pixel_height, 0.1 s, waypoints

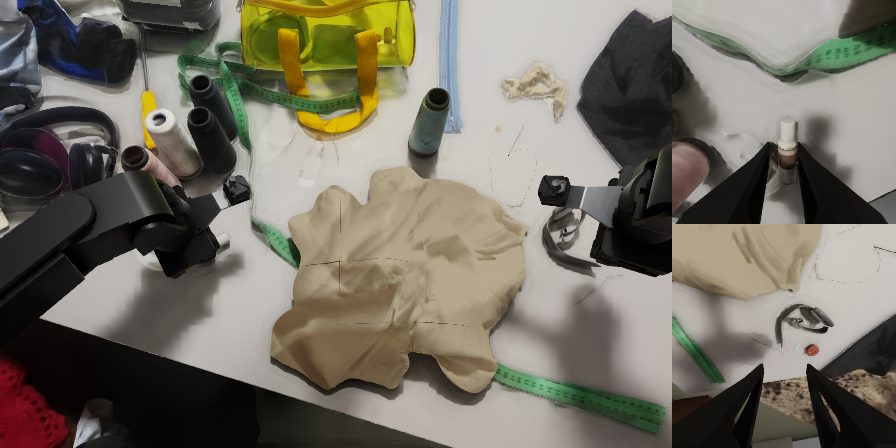R 319 529 182, 14 99 6, 36 -11 93, 49. L -195 619 206, 12 99 8, 52 1 -85, 30. Camera 632, -1 93 36, 100 1 0

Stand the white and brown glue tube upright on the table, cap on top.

R611242101500499500501 L210244014485500524501
